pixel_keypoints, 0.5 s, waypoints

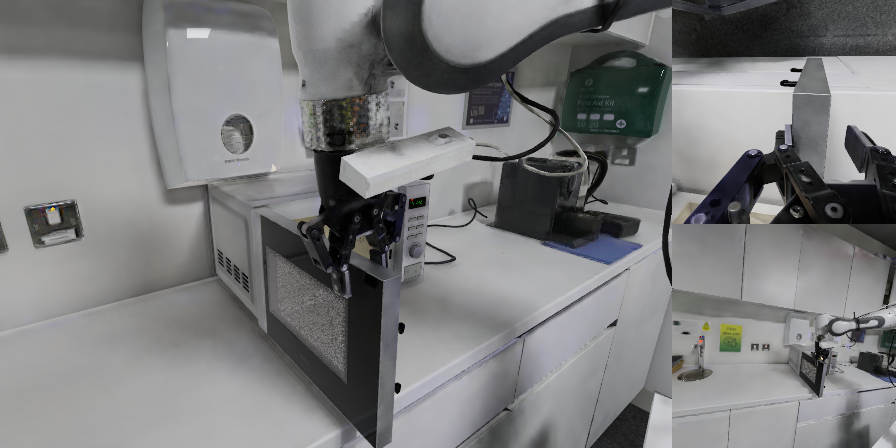R 30 66 471, 11 91 40, -81 31 -49, 48. Camera 442, 0 -95 -30

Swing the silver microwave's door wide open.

R512442485548571483499606480
